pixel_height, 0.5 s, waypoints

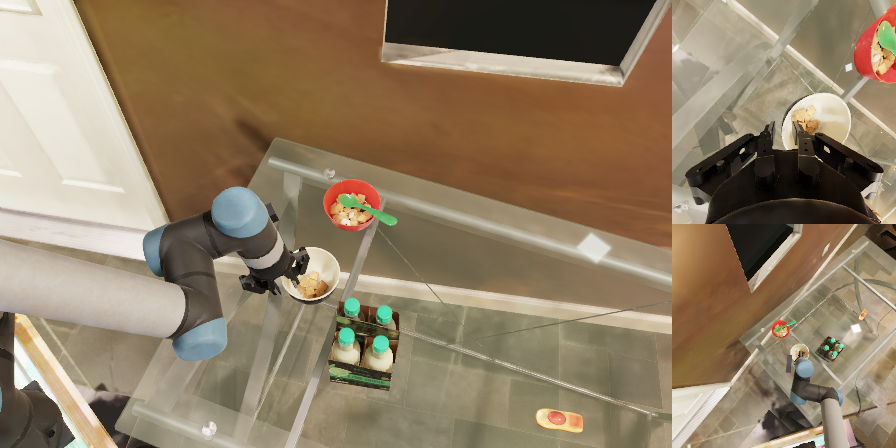R -101 1027 522, 17 98 7, 91 -18 38, 28. Camera 1083, 0 84 54, 100 0 0

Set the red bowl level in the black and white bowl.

R280274095500500500501
